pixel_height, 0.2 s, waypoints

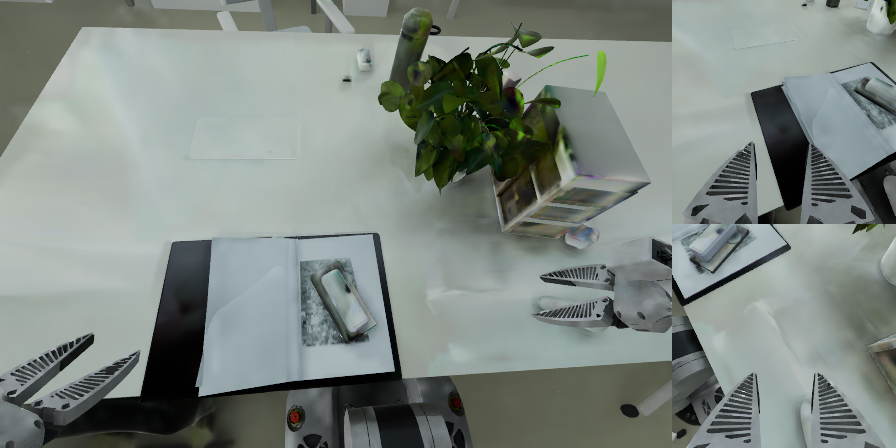R 427 518 128, -29 94 16, 48 0 88, 73. L -313 480 28, 18 78 59, 96 0 -29, 69. Camera 627, 5 88 47, 100 -6 0

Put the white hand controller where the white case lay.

R564296113500494501506 L107352147500500500501
